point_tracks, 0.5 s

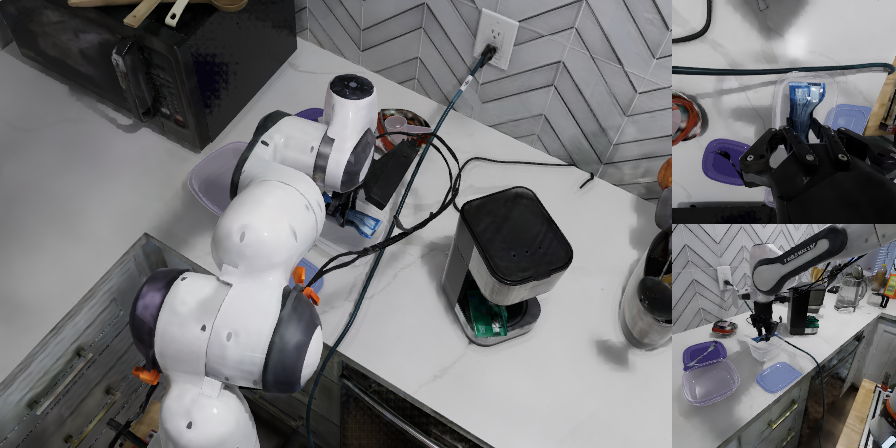R 18 -20 1387, -1 55 83, -47 73 -49, 41. Camera 1237, 0 -55 -84
0: (346.5, 175.5, 1.288)
1: (352.7, 202.2, 1.403)
2: (337.9, 225.3, 1.372)

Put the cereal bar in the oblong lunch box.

0: (344.3, 195.6, 1.327)
1: (346.3, 227.1, 1.432)
2: (341.1, 234.8, 1.422)
